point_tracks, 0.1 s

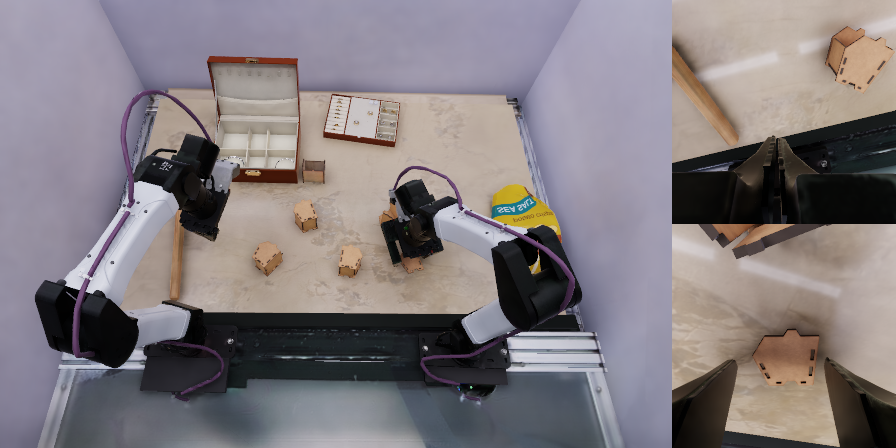R 179 79 1026, -9 25 96, 96 -25 15, 71. L -263 19 889, 5 25 97, 96 26 -12, 3. Camera 960, 2 -47 -88
0: (423.2, 246.6, 0.910)
1: (391.6, 261.2, 1.019)
2: (426.0, 251.6, 1.033)
10: (190.4, 218.3, 0.773)
11: (217.3, 234.4, 0.888)
12: (207.5, 231.6, 0.890)

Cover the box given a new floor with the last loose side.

0: (422.7, 246.9, 0.915)
1: (391.6, 261.3, 1.024)
2: (425.3, 251.9, 1.038)
10: (190.3, 218.4, 0.773)
11: (217.3, 234.4, 0.887)
12: (207.5, 231.6, 0.890)
